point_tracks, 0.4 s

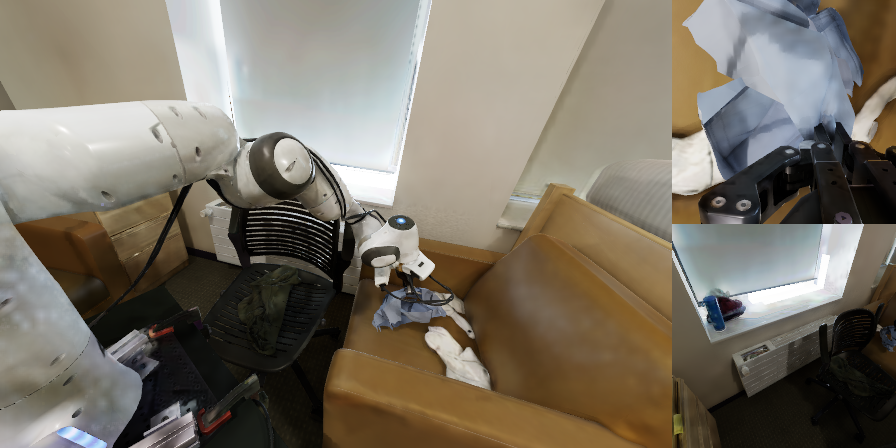R 269 245 823, 26 73 63, 9 -67 74, 9. Camera 458, 7 -87 -48
0: (406.4, 270.5, 0.747)
1: (408.9, 293.4, 0.812)
2: (407.7, 286.4, 0.834)

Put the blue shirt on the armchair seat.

0: (408.2, 278.4, 0.762)
1: (411.5, 296.8, 0.836)
2: (410.7, 291.9, 0.849)
